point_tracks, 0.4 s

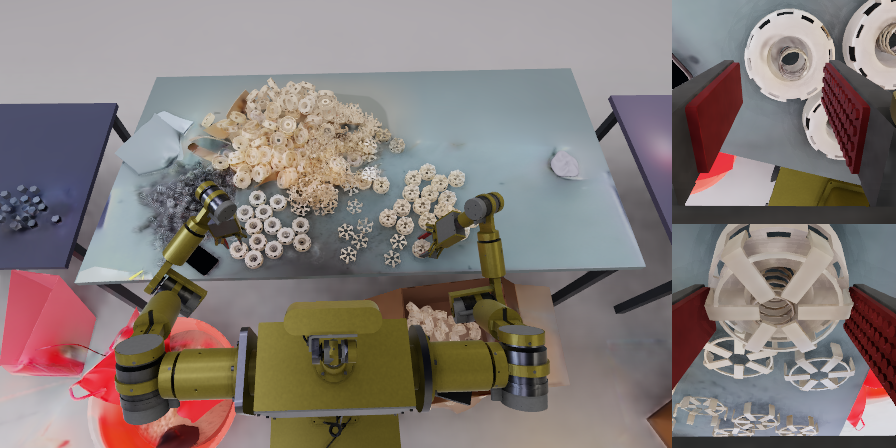R 310 82 1448, -42 41 81, -2 89 -46, 62. L -360 67 1413, -2 45 89, 96 -25 14, 41. Camera 1367, 0 -46 -89
0: (443.3, 233.5, 1.351)
1: (421.1, 236.4, 1.467)
2: (423.0, 257.2, 1.429)
10: (225.8, 228.0, 1.306)
11: (242.2, 240.8, 1.418)
12: (225.1, 245.3, 1.409)

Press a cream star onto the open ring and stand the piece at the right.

0: (442.3, 235.6, 1.364)
1: (420.9, 243.4, 1.470)
2: (421.9, 253.7, 1.451)
10: (225.6, 228.6, 1.309)
11: (242.5, 241.5, 1.420)
12: (225.2, 246.0, 1.412)
